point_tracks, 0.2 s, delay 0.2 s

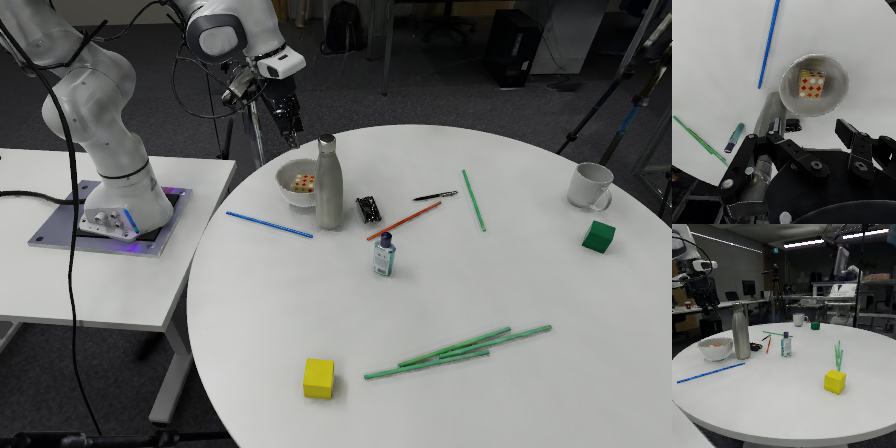R -91 -202 976, 25 75 61, 6 -64 76, 79. Camera 736, 0 -72 -69
0: (280.7, 90.6, 0.903)
1: (295.0, 149.2, 0.938)
2: (300.3, 129.0, 1.014)

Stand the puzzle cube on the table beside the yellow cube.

0: (286.4, 121.0, 0.972)
1: (300.9, 173.6, 1.014)
2: (306.6, 151.1, 1.085)
